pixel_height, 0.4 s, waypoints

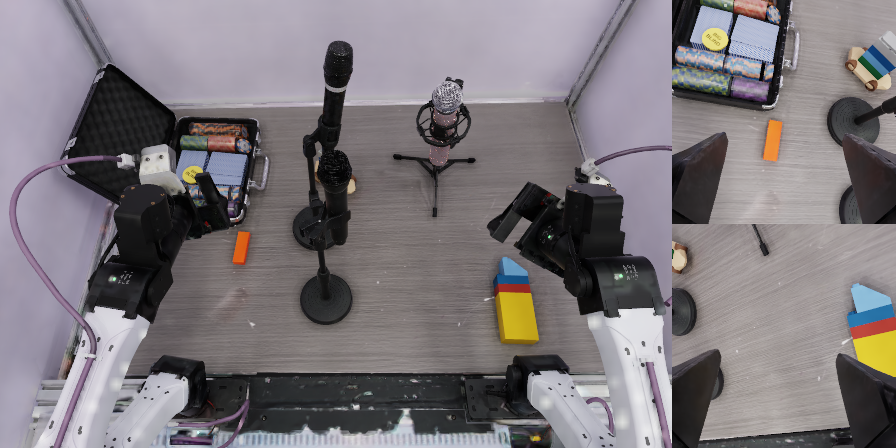R 283 719 381, -5 67 74, 86 41 -31, 86. L -259 701 441, 2 41 91, 98 -18 6, 86. Camera 964, -2 87 49, 100 3 0

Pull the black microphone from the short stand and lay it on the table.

R467223294534433500490 L242239299522559509490
